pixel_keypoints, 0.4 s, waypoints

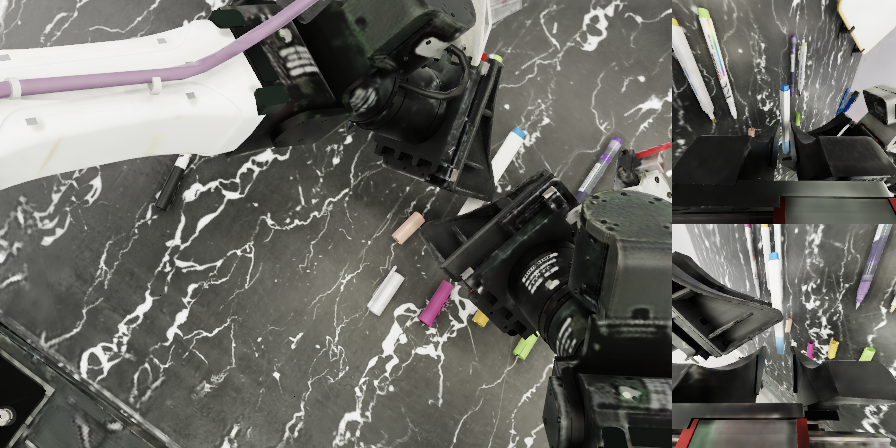R 96 14 689, -27 -49 83, 62 57 54, 38. L 115 -38 702, 72 17 68, 62 28 -73, 12. Camera 760, -2 -19 -98

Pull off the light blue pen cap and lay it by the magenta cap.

R682660504595496503636555503 L540379498651435504632425492
